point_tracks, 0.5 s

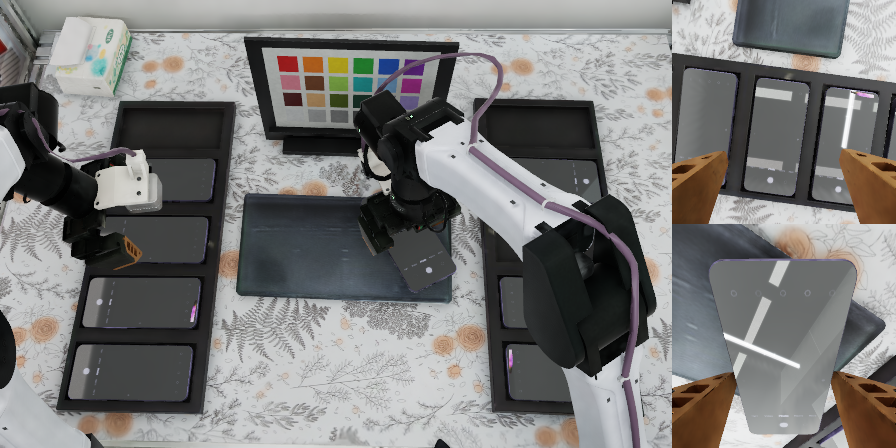R 103 11 886, 4 45 89, 89 -42 17, 75. L -279 -3 843, 43 34 84, 12 90 -43, 89. Camera 863, -2 -42 -91
0: (413.3, 190.5, 0.779)
1: (378.3, 245.6, 0.878)
2: (436.1, 218.0, 0.894)
10: (62.6, 187.8, 0.743)
11: (132.2, 258.1, 0.820)
12: (133.5, 187.3, 0.866)

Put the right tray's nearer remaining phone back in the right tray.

0: (468.0, 177.6, 0.748)
1: (431.3, 237.2, 0.846)
2: (468.9, 198.0, 0.870)
10: (62.5, 187.9, 0.743)
11: (132.2, 258.1, 0.820)
12: (133.5, 187.5, 0.866)
